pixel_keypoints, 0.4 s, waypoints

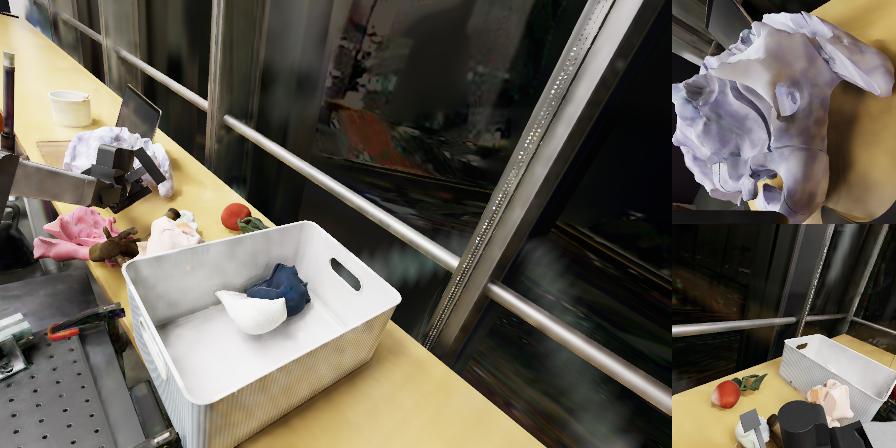R -587 -90 901, -44 -24 87, 43 79 43, 67. Camera 560, 22 -84 -49

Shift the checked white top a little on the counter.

R261461505262441517275463496
